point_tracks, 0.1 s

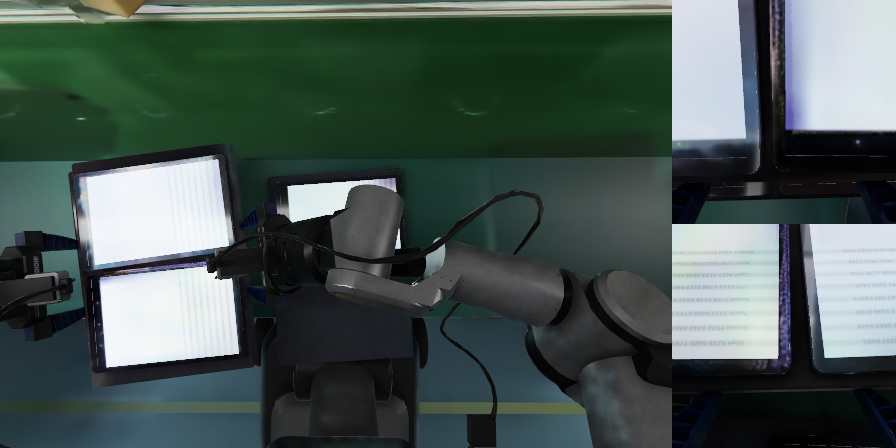R -148 58 604, -66 11 75, -12 -99 5, 99. L -436 93 602, 30 0 95, 13 99 -4, 99. Camera 734, -1 -4 -100
0: (288.6, 254.0, 0.515)
1: (253.7, 292.0, 0.602)
2: (246.3, 223.2, 0.607)
10: (-3.3, 290.7, 0.487)
11: (86.1, 312.6, 0.599)
12: (78.9, 243.6, 0.604)

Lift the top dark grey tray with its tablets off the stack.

0: (316.5, 251.6, 0.501)
1: (276.5, 290.7, 0.588)
2: (267.9, 220.2, 0.592)
10: (40.4, 284.3, 0.486)
11: (125.4, 307.5, 0.595)
12: (118.7, 237.2, 0.599)
